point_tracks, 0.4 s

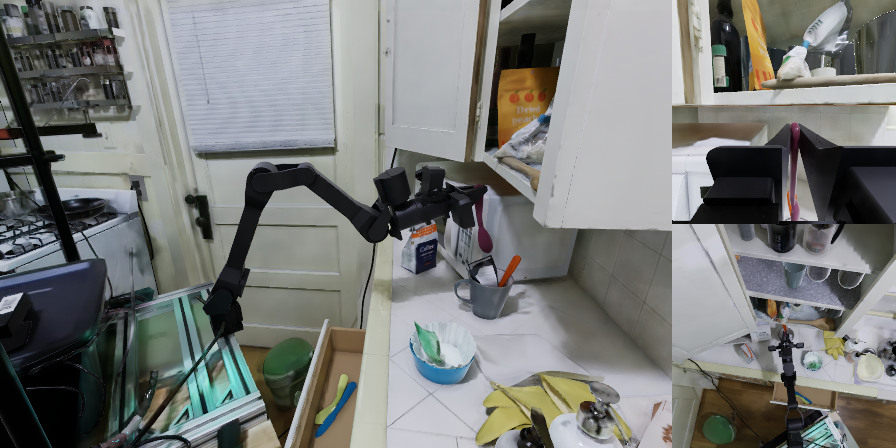R 309 -73 704, 94 -33 -4, 8 36 -93, 5. Camera 510, -4 -93 -36
0: (426.8, 208.4, 0.710)
1: (477.6, 188.3, 0.716)
2: (483.4, 191.4, 0.693)

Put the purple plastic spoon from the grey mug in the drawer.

0: (424.1, 208.5, 0.710)
1: (475.1, 186.8, 0.712)
2: (479.6, 189.3, 0.693)
